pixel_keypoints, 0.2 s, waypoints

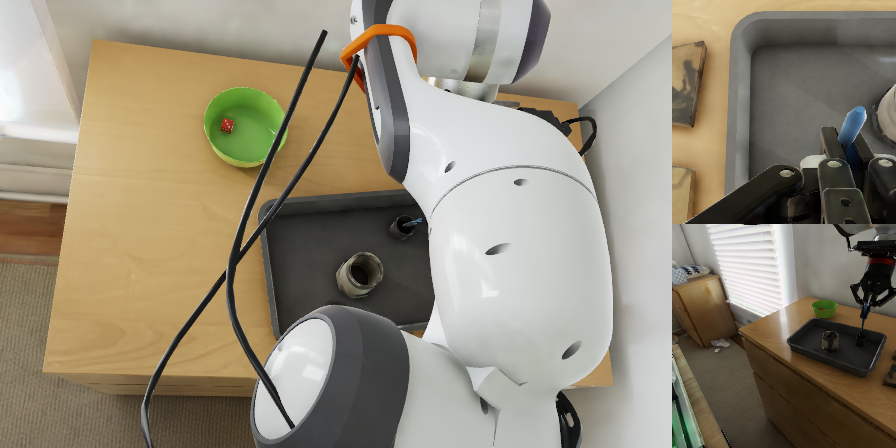R 126 -14 815, -9 82 57, -96 8 -26, 7. Camera 850, 23 -30 -93

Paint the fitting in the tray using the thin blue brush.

R616356486605479487590480489
